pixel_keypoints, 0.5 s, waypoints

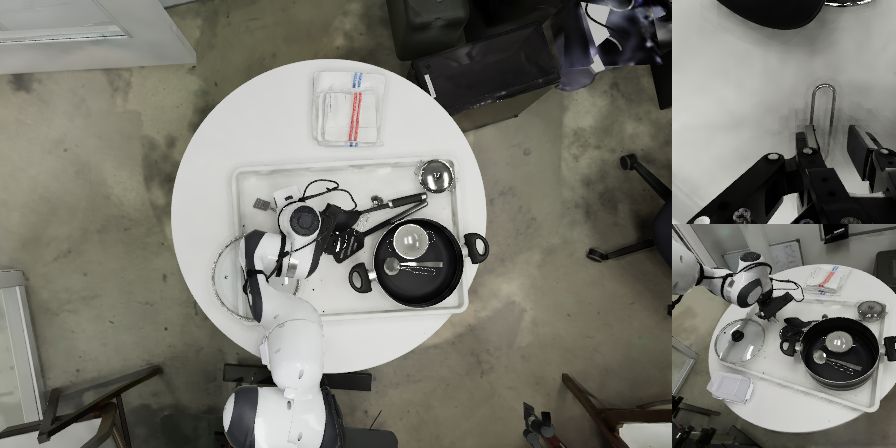R -136 -14 1506, -19 -3 98, -42 91 -5, 27. Camera 1526, 0 -4 -100

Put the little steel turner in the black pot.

R458491506456480505450499506
